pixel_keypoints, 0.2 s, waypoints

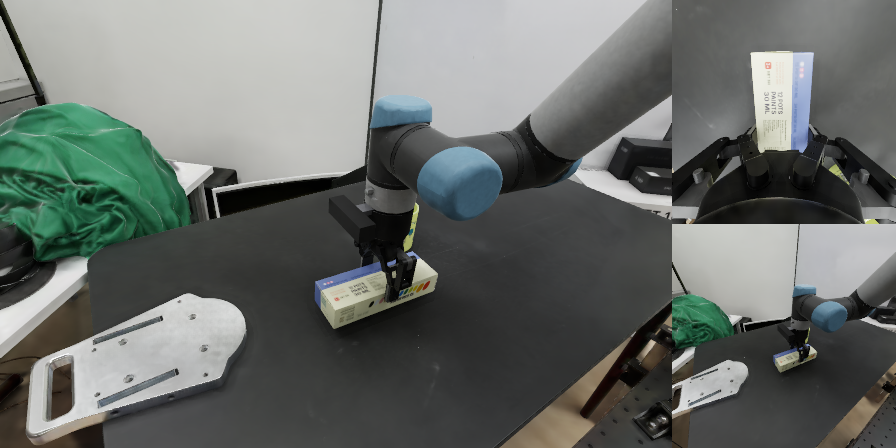R 72 97 627, -4 84 54, -46 -50 73, 69. Camera 475, 4 -84 -54

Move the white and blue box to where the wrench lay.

R535512472545624479514580471
